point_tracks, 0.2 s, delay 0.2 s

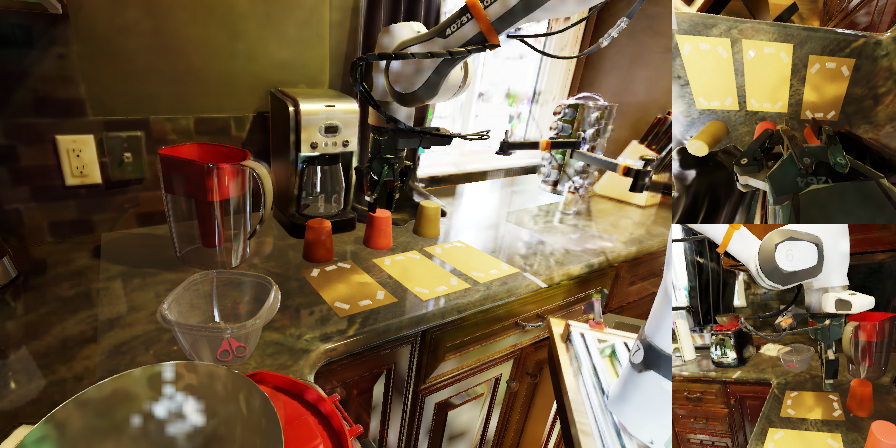R 96 -37 817, -6 92 38, -85 15 -50, 40. Camera 416, 4 -93 -37
0: (387.4, 150.3, 0.771)
1: (392.1, 204.7, 0.832)
2: (369.7, 208.3, 0.802)

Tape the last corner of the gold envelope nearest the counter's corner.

0: (386.9, 148.0, 0.777)
1: (393.9, 202.5, 0.834)
2: (370.4, 205.9, 0.808)
